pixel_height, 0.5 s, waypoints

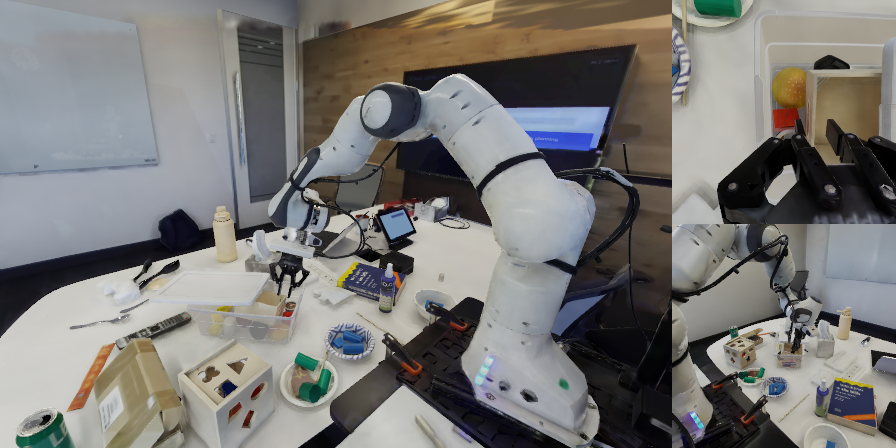R -151 542 823, -18 93 -31, -98 -15 12, 30. Camera 658, 1 34 94, 100 -3 0

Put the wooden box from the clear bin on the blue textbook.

R280306075502501501499
